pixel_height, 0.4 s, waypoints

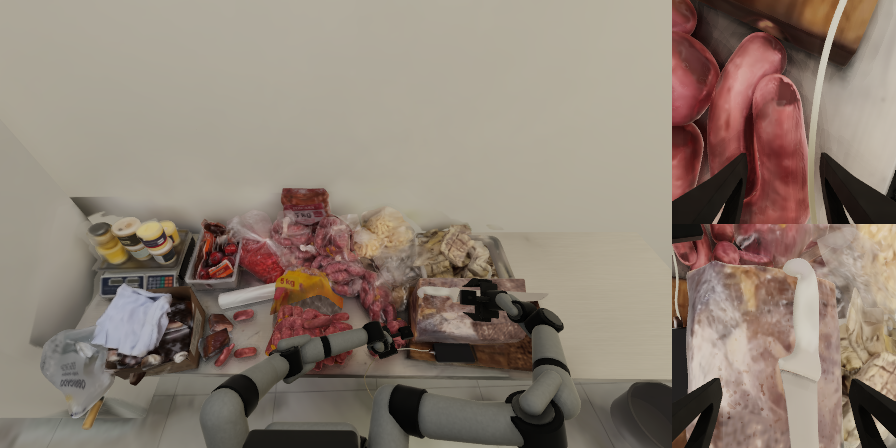R 406 884 494, -40 78 47, 9 -48 87, 80. L 177 1161 451, 32 94 14, 24 6 -97, 46. Camera 1206, -1 73 69, 100 2 0

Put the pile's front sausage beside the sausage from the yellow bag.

R467299322500500500501 L389352031500500500500
